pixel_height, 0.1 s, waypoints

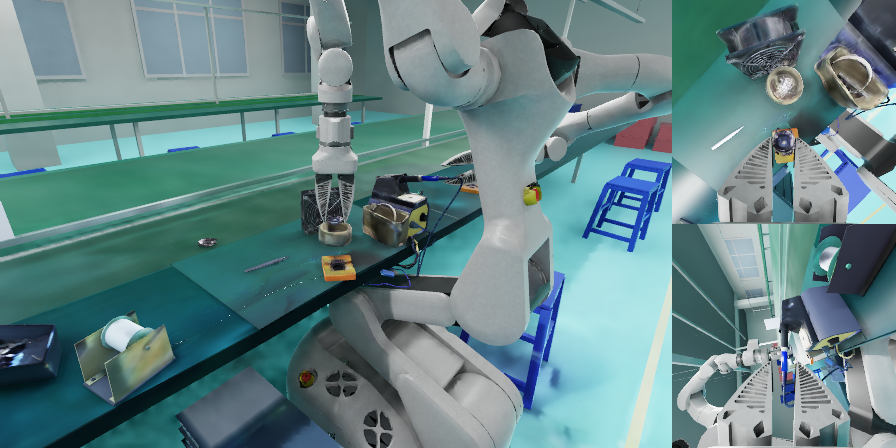R 315 274 977, -94 14 -31, 19 97 -12, 40. L 0 341 817, 0 100 0, 100 0 0, 39. Camera 462, 0 40 91, 100 -1 0

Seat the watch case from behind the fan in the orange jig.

R448173187501500500501 L335222111501501500495
